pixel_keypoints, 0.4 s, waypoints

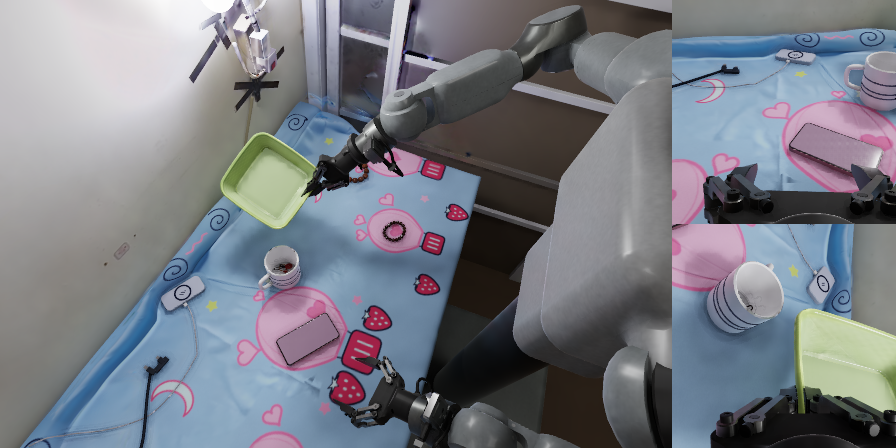R -76 -70 986, -70 52 50, -71 -53 -46, 8. L 21 310 809, -71 -6 70, 51 -73 46, 89. Camera 979, 1 -52 -85

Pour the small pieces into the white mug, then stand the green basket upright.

R533408577506464551500458559
